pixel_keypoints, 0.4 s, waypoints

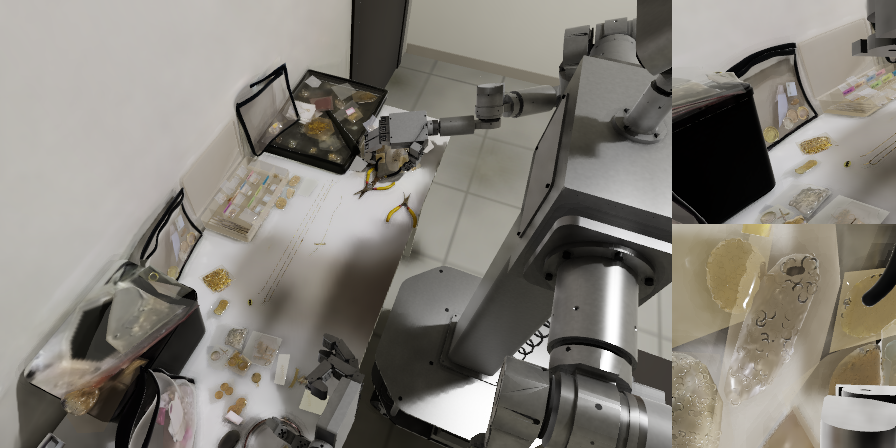R 163 -193 1286, -5 55 83, 85 46 -25, 72, tips -59 -51 145, -80 -136 145, -54 -149 141, -6 -90 64. L -72 294 782, -86 -9 50, 39 -75 53, 129, tips -62 47 147, -95 192 126, -74 219 119, -11 105 32. Camera 954, 0 -59 -81

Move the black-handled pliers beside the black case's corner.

R563347482539380485573405481t500506503i495492502m492487503r500500500 L520772501i500500500
